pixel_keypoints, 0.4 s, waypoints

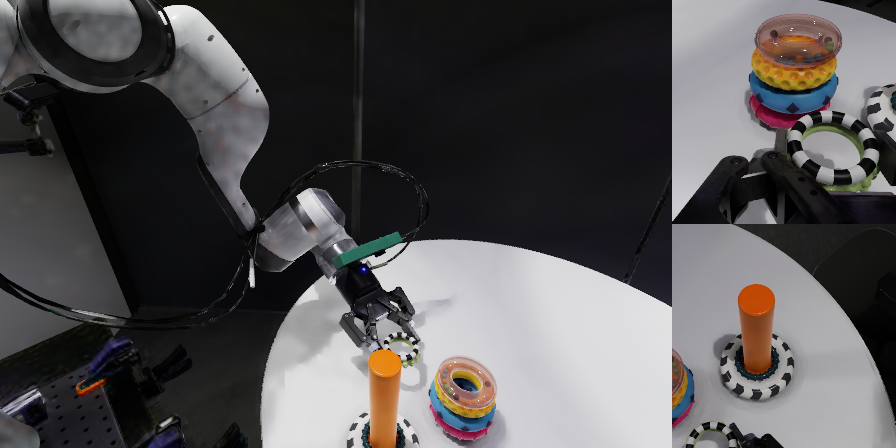R 114 216 582, 52 72 -46, -82 28 -50, 64. Camera 533, -1 -88 -47

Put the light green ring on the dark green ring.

R525499349585575331553599336
